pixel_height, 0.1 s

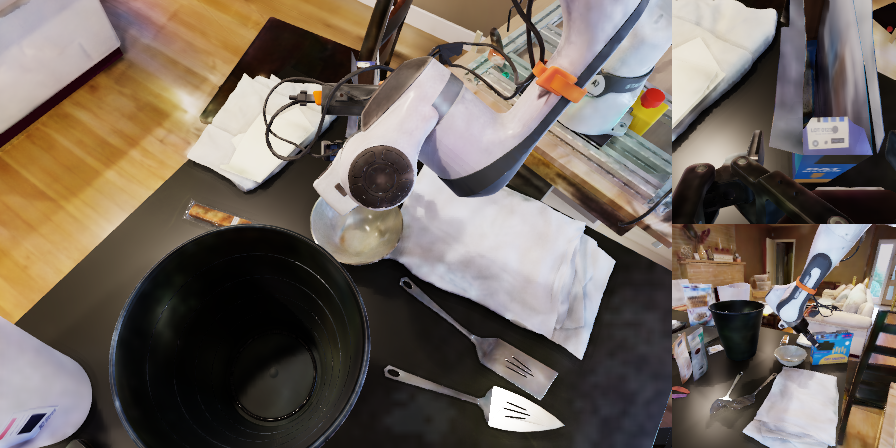R 52 626 478, 2 73 68, 100 0 -3, 88. Camera 737, 0 89 46, 100 0 0

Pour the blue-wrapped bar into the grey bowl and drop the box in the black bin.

R364152100498500501499
